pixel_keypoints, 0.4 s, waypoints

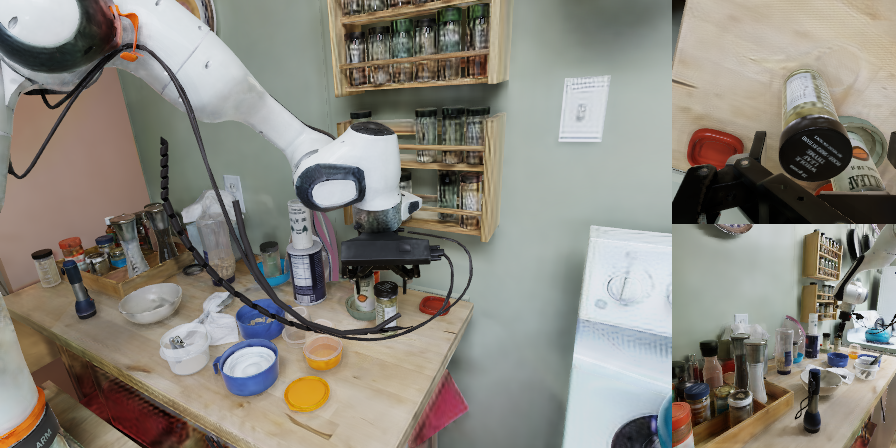R 92 137 811, 10 83 55, -99 2 15, 84. Camera 516, -8 -93 -35

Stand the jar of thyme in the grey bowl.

R546533507576603506523604508
